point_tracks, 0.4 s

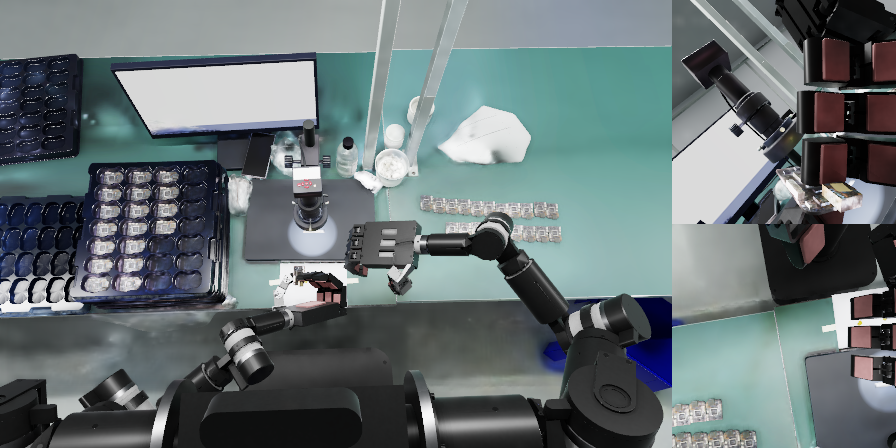R 125 132 1271, -43 84 33, -34 -49 80, 77, tips -31 89 164, -9 169 193, -15 193 170, -13 213 141. L -77 120 1351, -24 -34 91, -91 40 -9, 0, tips -14 -101 156, -23 -89 112, -30 -107 89, -29 -126 65. Camera 1466, 1 -34 -94
0: (406.9, 236.5, 1.232)
1: (392.9, 286.7, 1.233)
2: (377.0, 265.2, 1.310)
3: (-0.031, 0.089, 0.164)
4: (-0.009, 0.169, 0.193)
5: (-0.015, 0.193, 0.170)
6: (-0.013, 0.213, 0.141)
10: (316.9, 288.1, 1.242)
11: (304.5, 269.4, 1.350)
12: (311.2, 266.4, 1.352)
13: (-0.014, -0.101, 0.156)
14: (-0.023, -0.089, 0.112)
15: (-0.030, -0.107, 0.089)
16: (-0.029, -0.126, 0.065)

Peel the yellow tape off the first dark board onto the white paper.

0: (399.5, 234.7, 1.239)
1: (389.4, 285.6, 1.234)
2: (372.0, 266.2, 1.313)
3: (-0.031, 0.088, 0.164)
4: (-0.010, 0.169, 0.193)
5: (-0.015, 0.193, 0.169)
6: (-0.013, 0.212, 0.140)
10: (318.7, 288.1, 1.267)
11: (306.5, 269.7, 1.375)
12: (313.1, 266.7, 1.377)
13: (-0.015, -0.101, 0.156)
15: (-0.030, -0.107, 0.088)
